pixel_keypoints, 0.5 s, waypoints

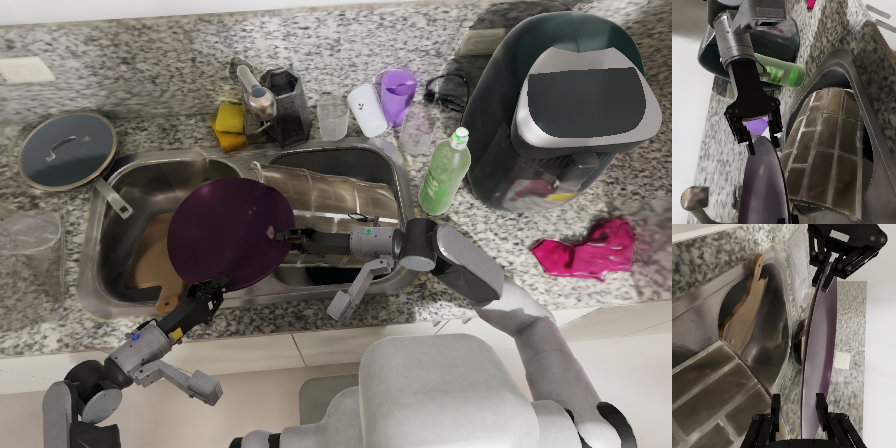R -93 35 828, -92 -2 40, -34 -49 -80, 33. L -205 113 790, 60 -53 59, 0 75 66, 4. Camera 1123, 0 -44 -90

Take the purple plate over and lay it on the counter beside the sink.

R504531504450531488445523520 L337656500391595497389585502
